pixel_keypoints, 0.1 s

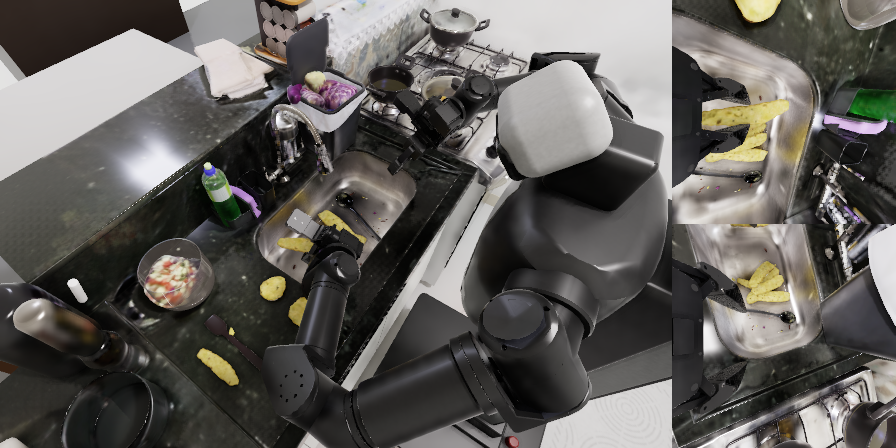R 202 -173 1054, -21 33 92, 76 -53 37, 92. L -75 72 1001, -37 9 93, 50 -82 28, 36. Camera 822, -1 -58 -81

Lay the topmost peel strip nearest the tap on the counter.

R582385500551430498578403502 L485549425472540428468550438
